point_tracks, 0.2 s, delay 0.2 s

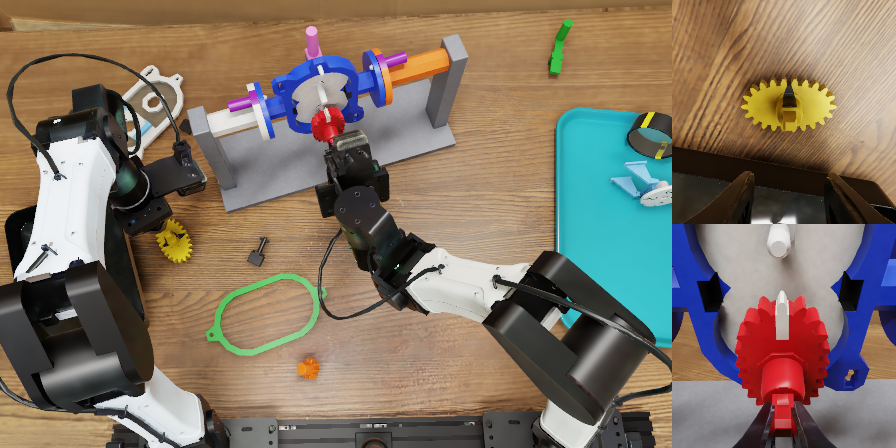R 0 -111 834, -28 -80 53, 96 -29 7, 10. L -275 -10 846, 2 34 94, 54 79 -30, 35. Camera 908, -2 -33 -94
0: (360.6, 213.3, 0.770)
1: (326.3, 152.4, 0.833)
2: (345.7, 146.7, 0.835)
10: (123.1, 184.9, 0.733)
11: (161.3, 231.7, 0.838)
12: (145.1, 203.1, 0.854)

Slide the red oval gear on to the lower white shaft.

0: (362.1, 210.9, 0.770)
1: (329.5, 149.7, 0.833)
2: (342.2, 145.8, 0.835)
10: (123.1, 184.8, 0.733)
11: (161.4, 231.7, 0.838)
12: (145.0, 202.9, 0.854)
